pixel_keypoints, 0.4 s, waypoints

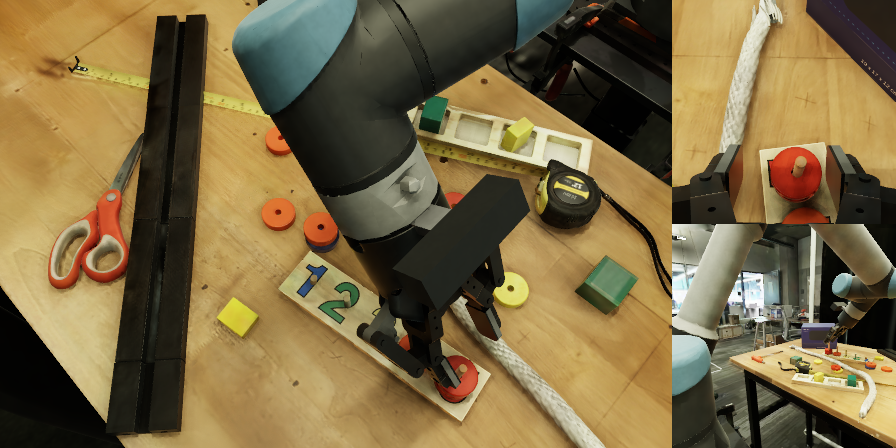R 106 101 459, 46 74 50, -70 64 -31, 46. Camera 538, -1 -46 -89

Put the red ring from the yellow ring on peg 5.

R551318671620446648580506656
